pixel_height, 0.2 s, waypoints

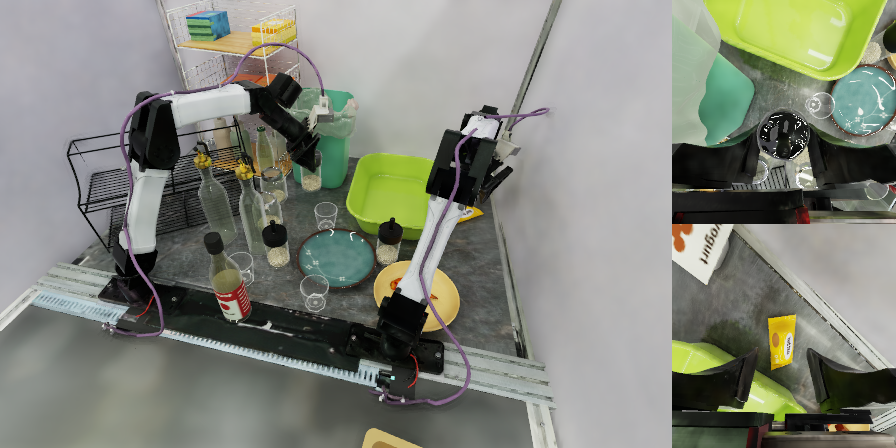R 409 593 787, 44 87 23, 47 -1 -88, 78. L -65 512 818, 69 71 10, 16 -1 -99, 60. Camera 682, 0 68 73, 100 0 0

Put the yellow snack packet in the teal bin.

R472199055500500500501 L299158186494484506479
